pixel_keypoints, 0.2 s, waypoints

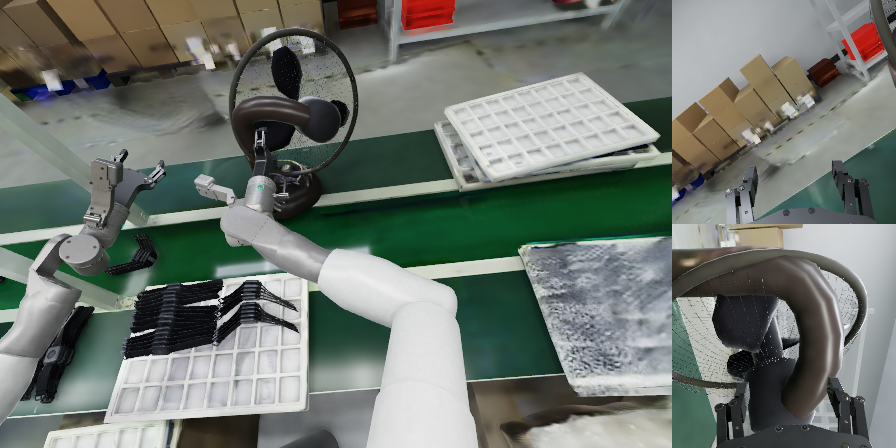R -163 -188 678, -3 -78 62, -12 -62 -78, 72. L -462 -154 675, 8 -85 52, 92 27 30, 71. Camera 761, -13 -53 -84

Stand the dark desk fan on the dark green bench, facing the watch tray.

R417419482430385474416337462 L285465500331415502285394499
